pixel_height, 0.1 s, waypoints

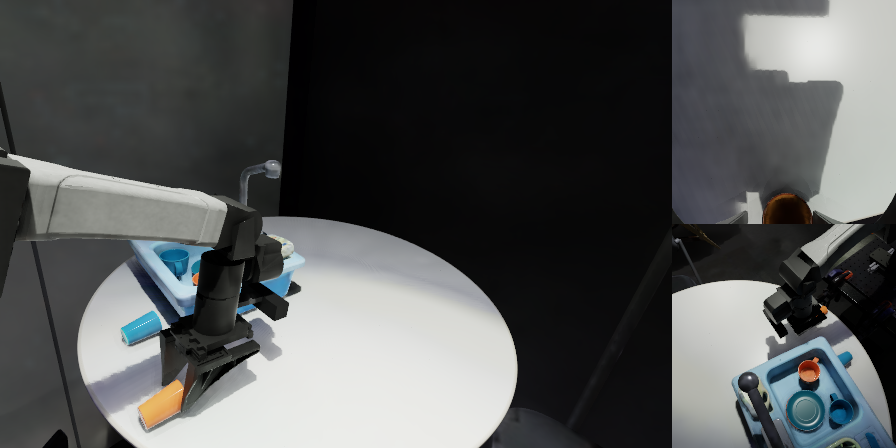R -172 405 339, -9 99 -13, 75 -1 -66, 55. Camera 431, 5 36 93, 99 -13 0

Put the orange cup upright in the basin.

R173396020496502506501
